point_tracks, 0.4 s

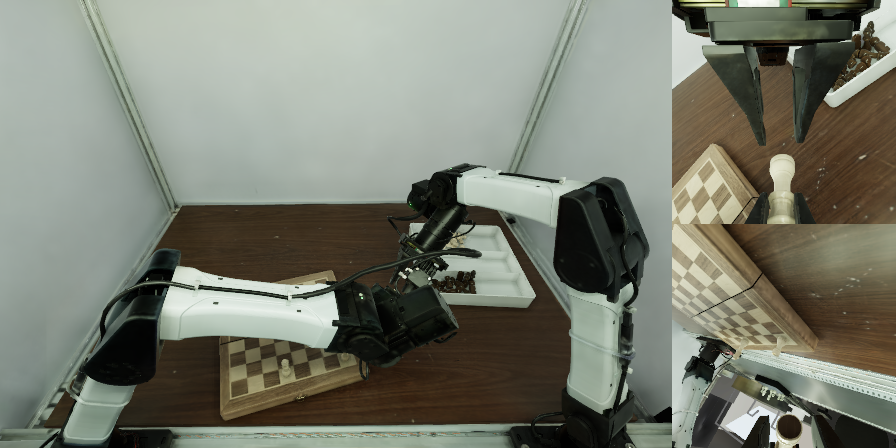R 133 122 662, -56 82 14, 82 57 -5, 28. L 109 145 606, 25 -9 96, 79 60 -15, 16. Camera 656, -1 -78 -63
0: (434.7, 235.6, 0.645)
1: (390.4, 275.8, 0.663)
2: (409.4, 289.1, 0.661)
10: (387.0, 325.4, 0.490)
11: (400.9, 306.2, 0.603)
12: (385.6, 294.3, 0.608)

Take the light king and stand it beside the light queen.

0: (447.6, 221.4, 0.664)
1: (408.1, 263.1, 0.696)
2: (426.5, 272.2, 0.701)
10: (364.4, 315.6, 0.462)
11: (378.1, 309.8, 0.575)
12: (370.0, 301.5, 0.580)
